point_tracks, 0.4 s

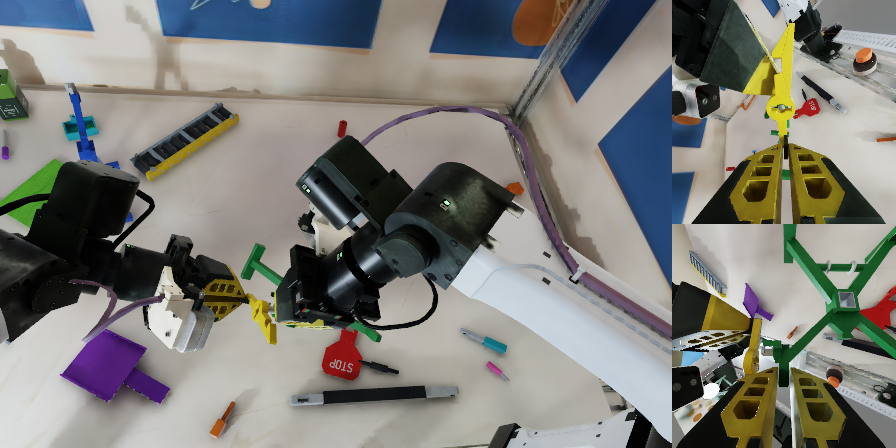R -50 107 503, -59 53 61, 80 27 54, 10. L -119 86 525, 81 29 51, -39 92 11, 3. Camera 699, 12 -53 -84
0: (358.1, 268.7, 0.430)
1: (281.3, 315.5, 0.495)
2: (303.5, 319.7, 0.511)
10: (130.2, 273.5, 0.463)
11: (232.3, 305.2, 0.526)
12: (239.5, 287.6, 0.523)

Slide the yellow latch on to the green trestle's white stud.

0: (358.4, 268.9, 0.430)
1: (285.8, 316.6, 0.498)
2: (300.7, 319.3, 0.509)
10: (130.5, 273.2, 0.467)
11: (231.8, 301.7, 0.532)
12: (237.7, 286.7, 0.530)
